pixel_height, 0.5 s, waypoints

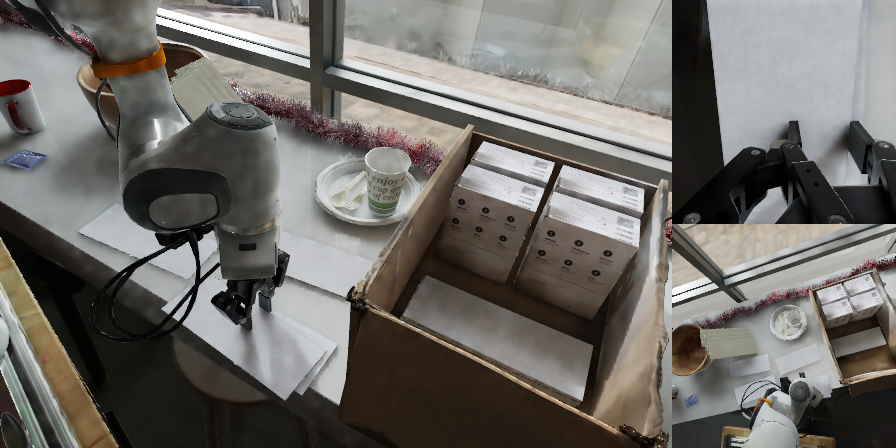R -112 586 428, -4 100 -3, 58 5 81, 40. Camera 603, 2 68 74, 100 -2 0

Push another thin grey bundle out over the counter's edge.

R253317017502500497499
